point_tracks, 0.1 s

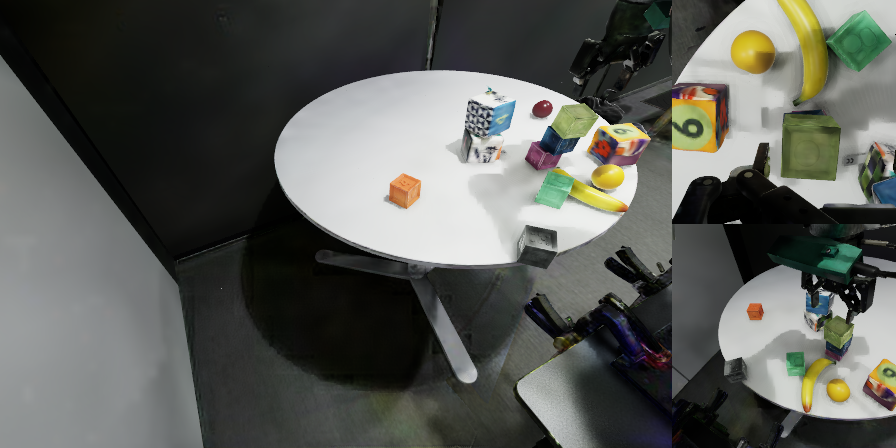R 534 -268 664, 8 70 71, -98 17 -5, 88. Camera 542, -8 -70 -71
0: (630.5, 26.7, 0.578)
1: (621.8, 89.2, 0.667)
2: (572.2, 96.8, 0.661)

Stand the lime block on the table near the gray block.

0: (613.6, 32.3, 0.615)
1: (608.8, 91.1, 0.701)
2: (560.1, 97.9, 0.699)
